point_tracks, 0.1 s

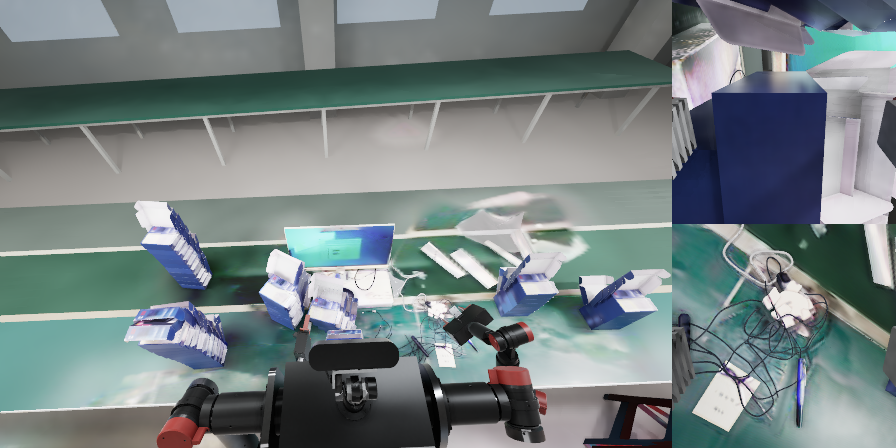R 449 351 1047, 2 9 100, 79 -61 4, 70. L -124 437 1225, 13 -73 67, -2 -68 -73, 69. Camera 1356, -3 -66 -75
0: (468.0, 324.3, 0.927)
1: (444.4, 323.0, 1.045)
2: (462.5, 308.3, 1.049)
10: (302.8, 349.3, 1.144)
11: (307.5, 317.3, 1.192)
12: (309.3, 325.6, 1.258)

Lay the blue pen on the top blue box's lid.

0: (468.0, 324.3, 0.927)
1: (444.4, 322.9, 1.045)
2: (462.6, 308.2, 1.049)
10: (302.1, 351.9, 1.135)
11: (306.8, 319.5, 1.183)
12: (308.7, 327.8, 1.249)
